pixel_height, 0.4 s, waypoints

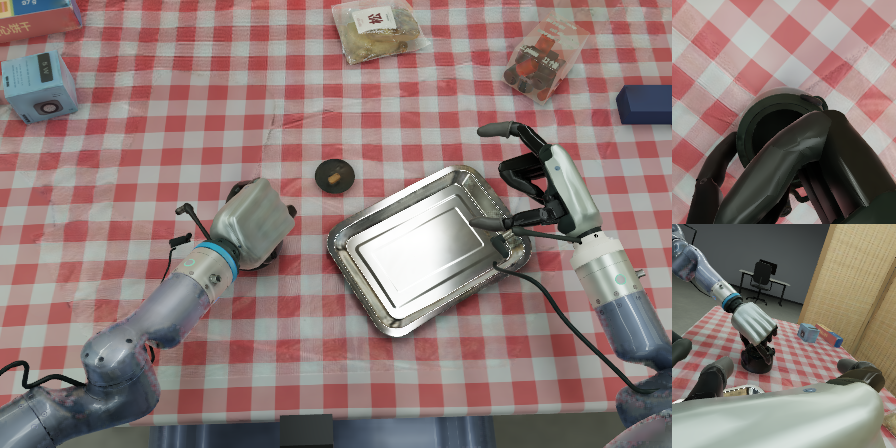R 179 675 388, -99 6 13, 11 -28 95, 94, tips 1 76 137, -9 158 143, -16 91 88, -32 91 75, -50 89 66. L -109 820 386, -17 97 20, 74 -1 67, 80, tips 13 79 130, 27 146 141, 27 87 81, 43 82 71, 59 85 60. Camera 862, 1 90 44, 100 -1 0

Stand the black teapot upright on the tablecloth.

R482178186500500500505t500500500i500499500 L248231042500500500462t500500500i500500500
